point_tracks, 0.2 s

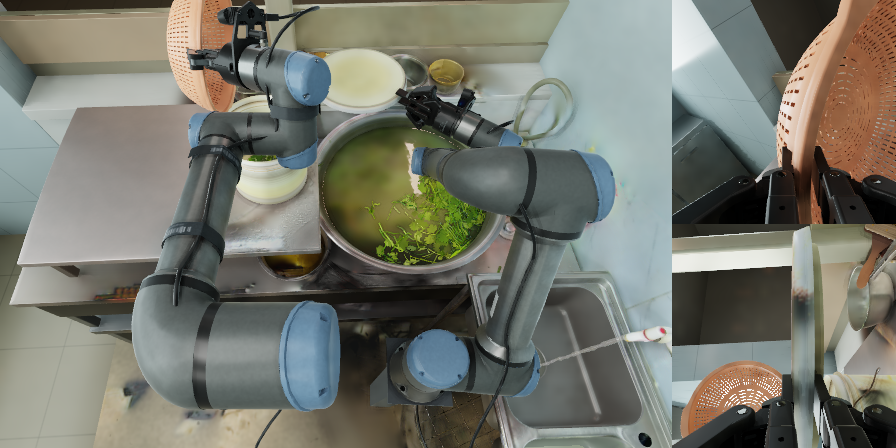R 170 -337 994, -82 -51 26, -4 50 86, 15. L -278 -337 752, -78 -36 51, 62 -36 70, 14. Camera 1202, 1 -47 -88
0: (441.2, 115.9, 0.963)
1: (401.8, 90.7, 0.978)
2: (399.2, 101.2, 1.009)
10: (235.3, 63.6, 0.691)
11: (203.8, 54.4, 0.764)
12: (188.7, 55.1, 0.740)

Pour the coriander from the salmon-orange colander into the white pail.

0: (424.2, 118.9, 0.959)
1: (383.0, 97.5, 0.978)
2: (381.8, 103.6, 0.995)
10: (194.2, 41.7, 0.684)
11: (168.6, 48.8, 0.767)
12: (159.9, 51.5, 0.755)
